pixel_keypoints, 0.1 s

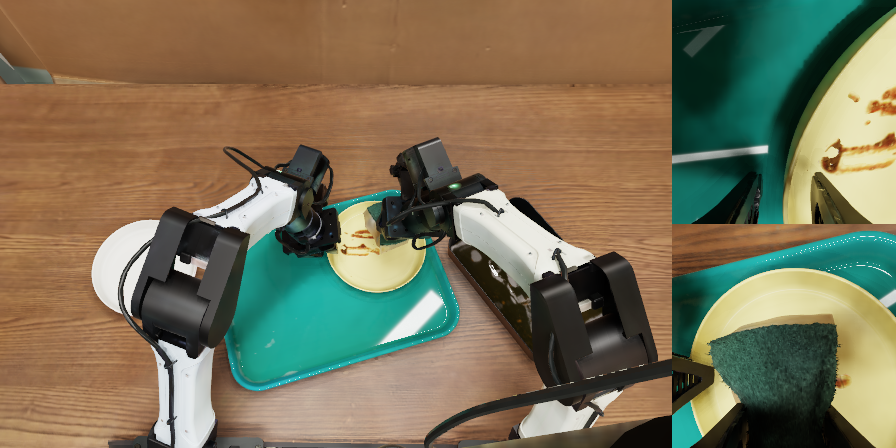R 95 1 916, -36 14 92, 93 0 36, 35. L -17 46 968, 33 40 86, 94 -22 -25, 26. Camera 915, -1 -44 -90

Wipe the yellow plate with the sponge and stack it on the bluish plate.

R586497522542516522567517518 L467498500502533501481541499
